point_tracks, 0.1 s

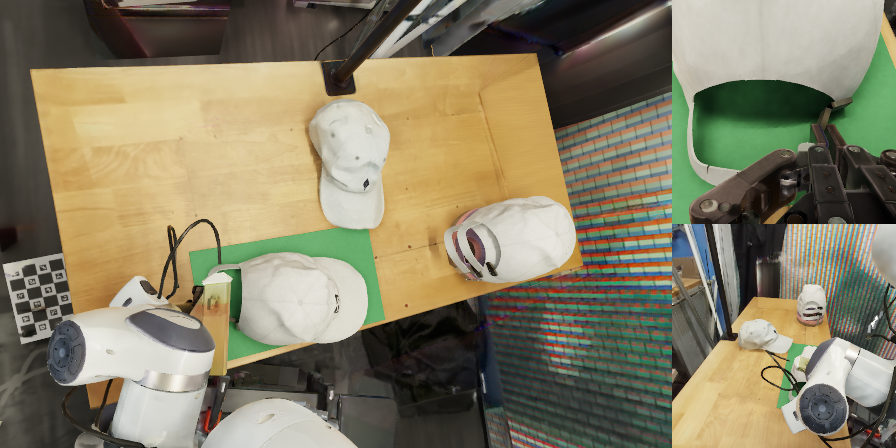R -211 176 829, 27 10 96, -2 100 -10, 3. Camera 886, 38 -12 -92
0: (182.9, 327.1, 0.714)
1: (221.8, 312.9, 0.830)
2: (221.2, 325.6, 0.828)

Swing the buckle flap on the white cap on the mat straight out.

0: (189.1, 340.3, 0.713)
1: (224.0, 316.4, 0.829)
2: (226.3, 327.0, 0.829)
